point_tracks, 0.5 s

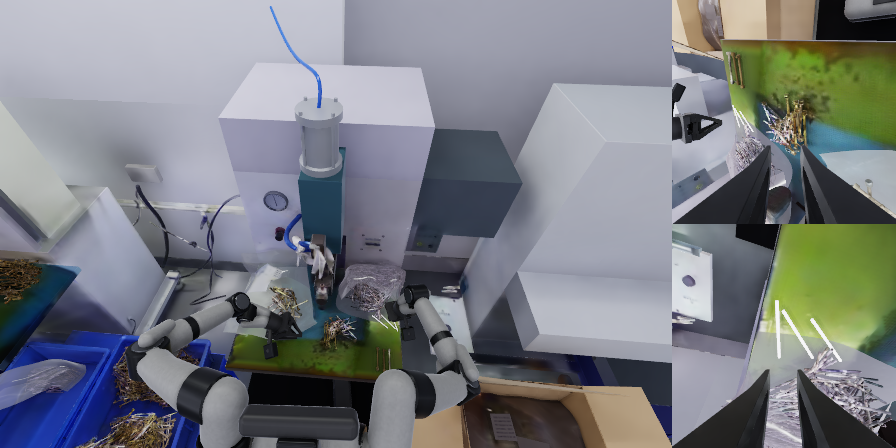R 228 350 1235, -5 50 86, -98 14 -14, 21. L -132 376 1095, 67 55 49, -73 43 53, 22. Camera 1201, 0 -69 -72
0: (402.7, 306.7, 1.131)
1: (400.8, 314.5, 1.238)
2: (390.5, 316.5, 1.232)
10: (269.5, 320.6, 1.036)
11: (292.9, 336.5, 1.106)
12: (301.2, 333.4, 1.084)

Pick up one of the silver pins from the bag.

0: (402.3, 303.9, 1.156)
1: (399.9, 311.3, 1.264)
2: (389.8, 313.3, 1.258)
10: (269.5, 320.6, 1.036)
11: (292.9, 336.5, 1.106)
12: (301.1, 333.5, 1.084)
